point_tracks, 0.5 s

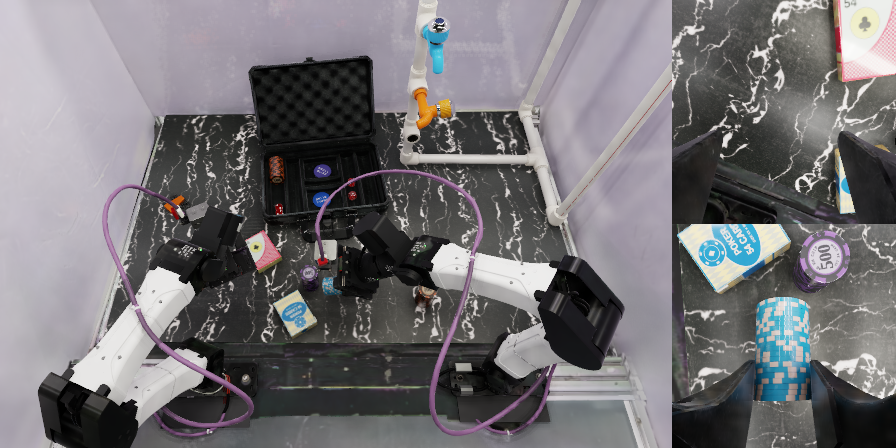R 19 127 920, -68 30 66, 4 -89 45, 40. L -242 102 906, -22 0 98, 90 -39 20, 88. Camera 954, -2 -51 -86
0: (387.7, 270.5, 0.840)
1: (344.5, 296.5, 0.906)
2: (345.5, 270.0, 0.933)
10: (219.2, 279.2, 0.788)
11: (245.8, 262.0, 0.916)
12: (197.3, 282.9, 0.895)

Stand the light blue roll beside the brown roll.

0: (386.2, 265.2, 0.816)
1: (362.2, 288.8, 0.913)
2: (359.7, 279.9, 0.920)
10: (219.2, 279.2, 0.788)
11: (245.9, 261.9, 0.917)
12: (197.2, 282.9, 0.894)
